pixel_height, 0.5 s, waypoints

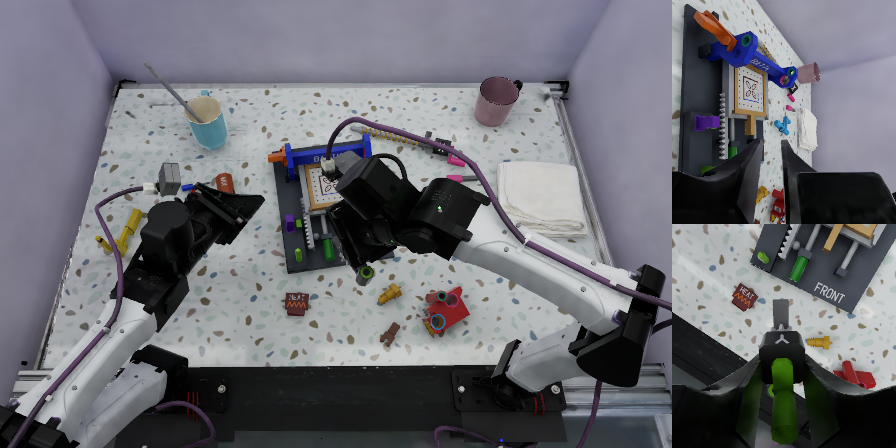R 31 725 358, -39 82 43, 81 9 58, 36. L -145 748 454, 39 26 88, 48 -88 5, 17. Camera 949, 0 88 48, 100 0 0

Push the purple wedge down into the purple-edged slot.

R355260169498503485464 L260206171474509528499
